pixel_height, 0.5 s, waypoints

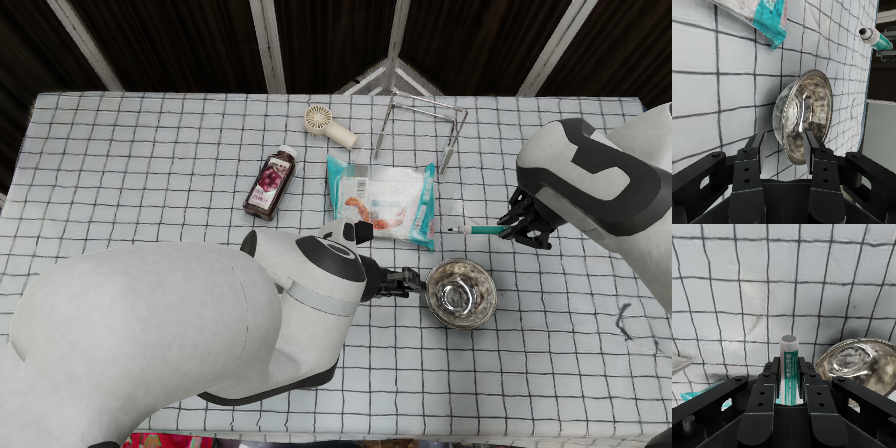R 311 737 285, -28 96 0, 0 0 -100, 15. L 137 780 183, 77 64 1, 64 -77 1, 34. Camera 857, 1 93 37, 100 -1 0

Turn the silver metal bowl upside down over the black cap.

R509227120500500500485 L425293050500500500501
